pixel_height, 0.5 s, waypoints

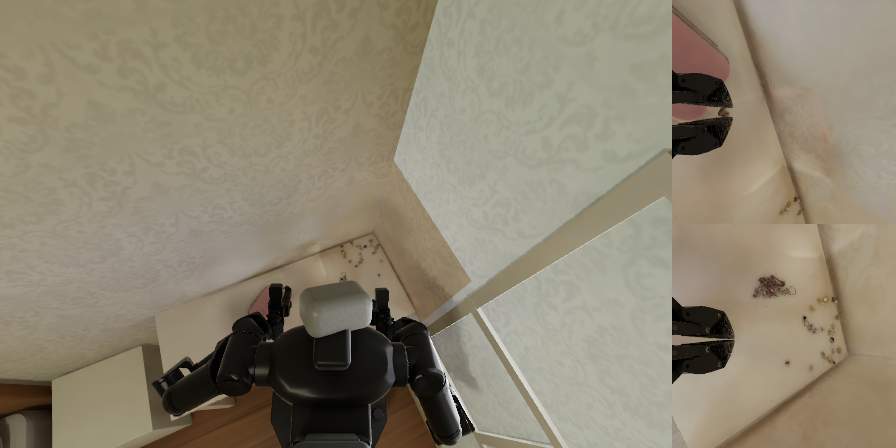R 189 1350 372, -3 79 61, 100 0 6, 0. L -187 1342 427, 1 64 77, 100 0 -1, 10. Camera 1430, 2 88 48, 100 -2 0

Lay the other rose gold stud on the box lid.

R373302081 L276294076500499500492
